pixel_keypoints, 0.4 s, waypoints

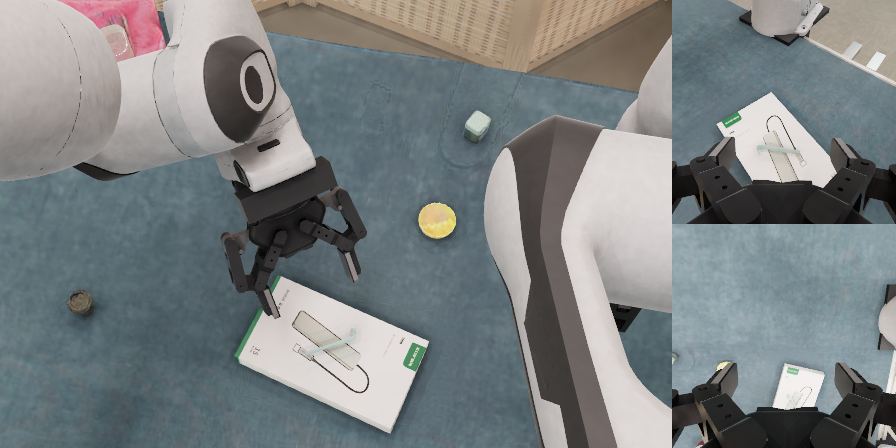R 227 36 750, -1 43 90, -17 89 -42, 85. L -24 72 918, 30 87 40, -90 40 -19, 85. Camera 1003, 0 -40 -91

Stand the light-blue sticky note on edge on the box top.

L443447505434627503525564504
